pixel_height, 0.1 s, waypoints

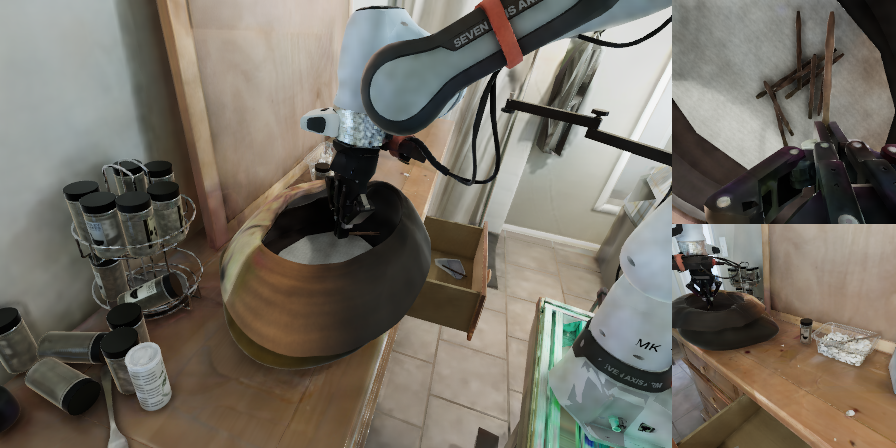R 34 365 563, -7 100 -3, 46 0 -89, 5. Camera 789, 3 53 85, 100 -6 0

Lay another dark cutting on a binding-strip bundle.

R342231424500500500495
